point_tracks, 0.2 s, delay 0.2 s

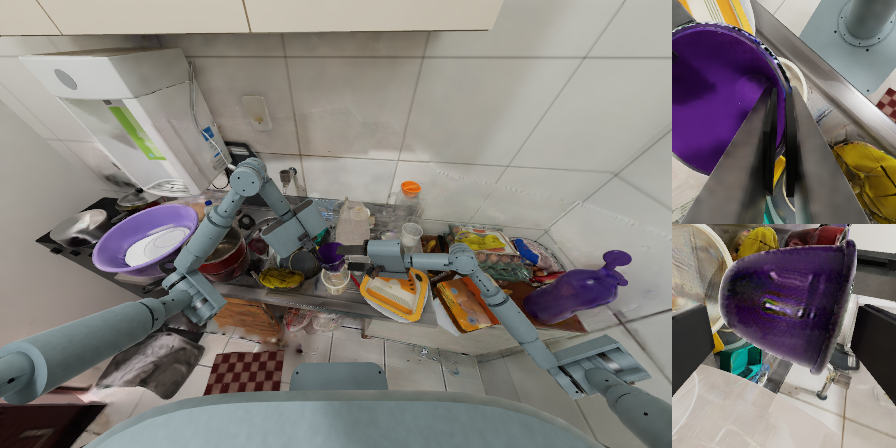R 33 109 588, -88 6 47, -39 -65 -66, 88. L -52 109 572, 41 73 55, -79 58 -20, 4. Base. Camera 680, -1 -69 -73
0: (385.2, 260.0, 0.532)
1: (352.4, 267.3, 0.623)
2: (340.2, 249.1, 0.553)
10: (298.6, 231.7, 0.507)
11: (315.7, 262.2, 0.570)
12: (322.1, 257.2, 0.575)
base: (0.000, 0.000, 0.000)

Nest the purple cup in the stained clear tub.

0: (392.6, 259.8, 0.520)
1: (358.0, 267.4, 0.611)
2: (346.2, 248.7, 0.540)
10: (304.1, 233.3, 0.506)
11: (317.0, 264.3, 0.571)
12: (322.7, 260.4, 0.577)
base: (0.000, 0.000, 0.001)
